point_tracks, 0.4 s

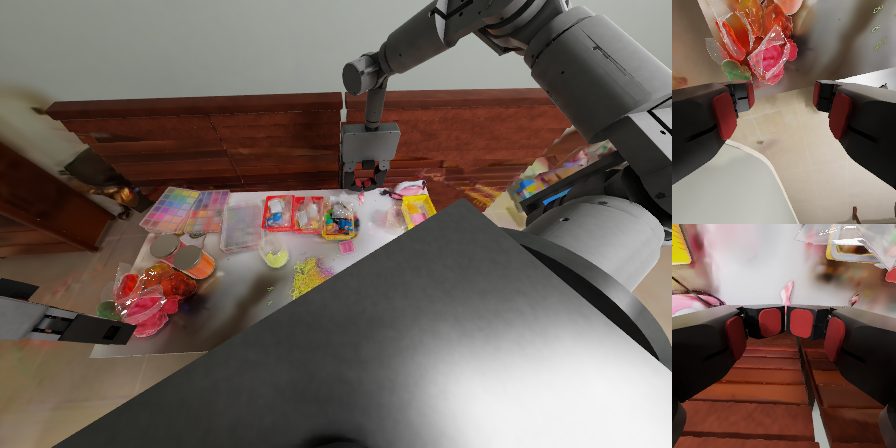R 109 -140 898, 0 54 84, -100 5 -3, 1. L -510 221 462, -1 54 84, 97 20 -11, 106. Base. Head -32 58. Camera 726, 0 -52 -85
0: (365.6, 168.7, 0.797)
1: (364.8, 190.3, 0.898)
2: (359.7, 190.5, 0.898)
10: (31.1, 317.8, 0.361)
11: (122.7, 334.9, 0.455)
12: (72.7, 319.9, 0.469)
base: (0.000, 0.000, 0.000)
head: (-0.557, 1.012)

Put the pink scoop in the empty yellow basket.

0: (365.1, 169.6, 0.801)
1: (364.0, 190.8, 0.903)
2: (359.2, 191.0, 0.903)
10: (31.1, 317.8, 0.361)
11: (122.6, 334.9, 0.455)
12: (72.7, 319.9, 0.469)
